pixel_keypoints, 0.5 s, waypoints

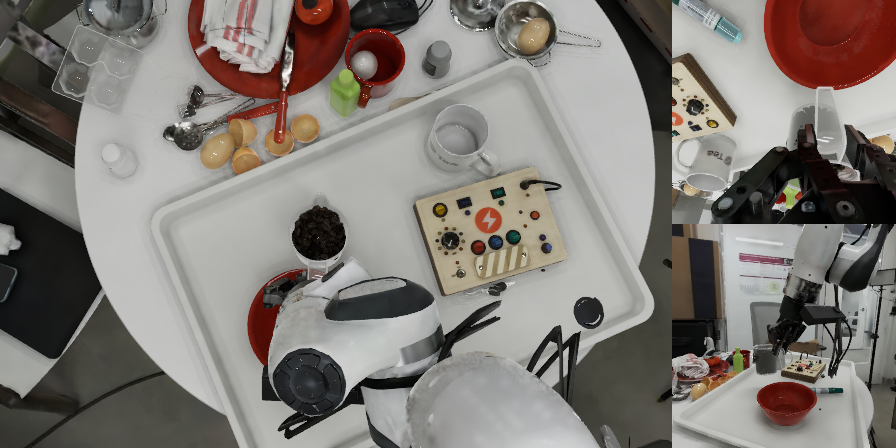R -25 74 1139, 0 -23 97, -100 -4 -1, 26. Camera 1305, 0 -19 -98

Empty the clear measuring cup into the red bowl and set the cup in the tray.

R441683468463650472448644474
